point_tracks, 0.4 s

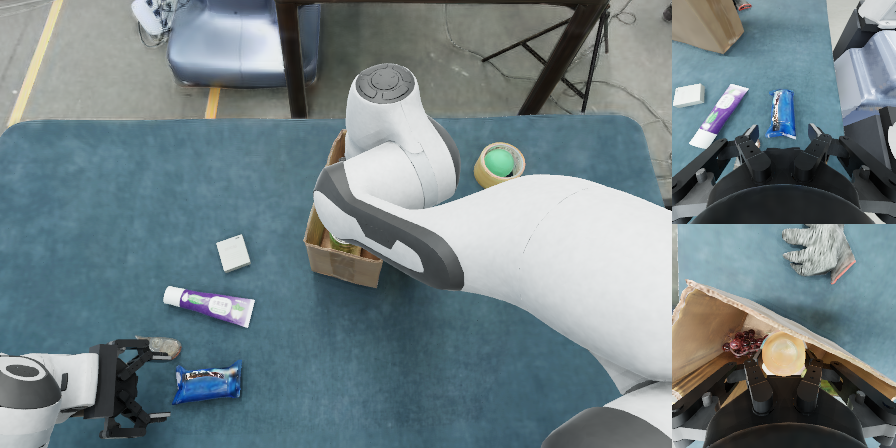R 58 -39 839, 0 38 92, 23 90 -37, 60. L -280 264 752, 57 26 78, 12 91 -39, 78. Camera 871, 0 -39 -92
0: (372.4, 170.1, 0.728)
1: (362.3, 183.4, 0.853)
2: (373.5, 222.4, 0.824)
10: (90.9, 387.9, 0.658)
11: (162.8, 419.2, 0.732)
12: (164.3, 355.8, 0.771)

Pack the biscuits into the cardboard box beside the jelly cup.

0: (371.9, 173.9, 0.742)
1: (364.2, 195.8, 0.860)
2: (369.7, 215.2, 0.845)
10: (91.3, 388.6, 0.655)
11: (163.7, 419.5, 0.730)
12: (164.8, 355.7, 0.768)
